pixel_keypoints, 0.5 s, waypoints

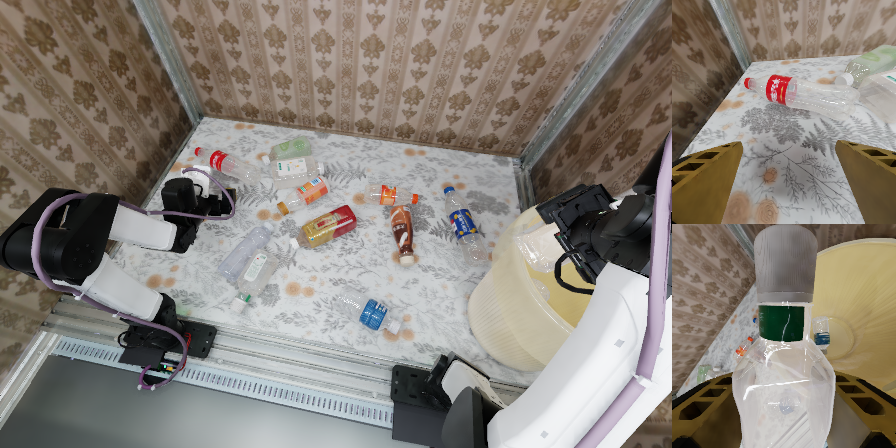R 329 11 433, 33 -2 94, 49 86 -16, 57. L -351 -96 864, -2 -53 85, 99 7 7, 94. Camera 751, 0 -54 -84

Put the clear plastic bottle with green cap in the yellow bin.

R815536598748521573765551585 L360481500
